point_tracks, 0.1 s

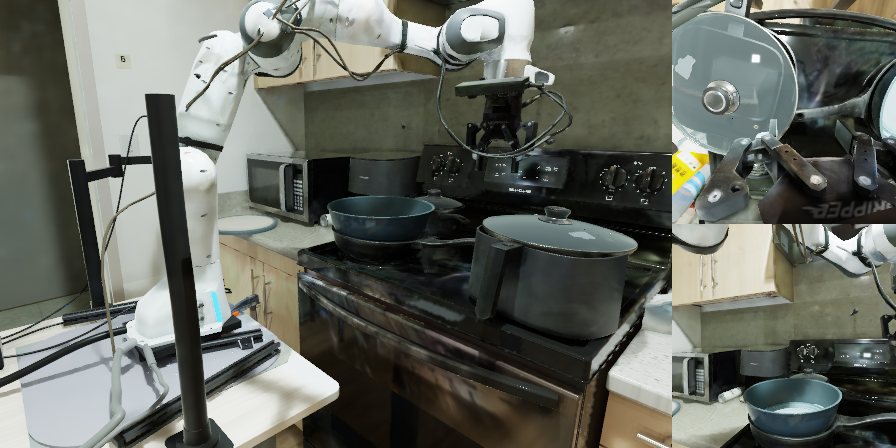R 343 -115 850, -3 99 17, -71 -14 69, 72. Camera 355, 0 -97 -24
0: (502.1, 112.3, 0.830)
1: (518.5, 171.2, 0.819)
2: (475.9, 169.2, 0.882)

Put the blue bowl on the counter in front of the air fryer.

0: (447.2, 111.0, 0.898)
1: (462.7, 164.7, 0.889)
2: (430.0, 164.7, 0.948)
